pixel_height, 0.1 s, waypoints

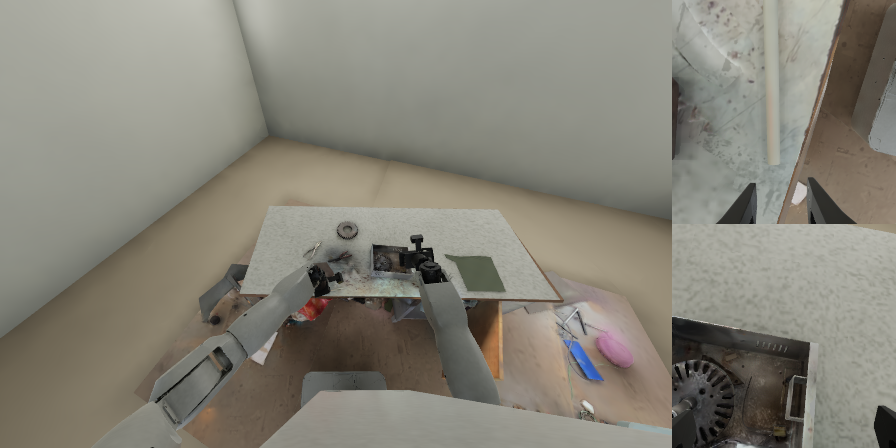R 342 728 434, 8 61 79, 98 -17 3, 89. L -49 901 326, 19 98 6, 25 1 -97, 25. Base. Camera 956, 0 77 63, 100 -1 0

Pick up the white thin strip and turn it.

R412252227 L326291042500500500499 B500500500
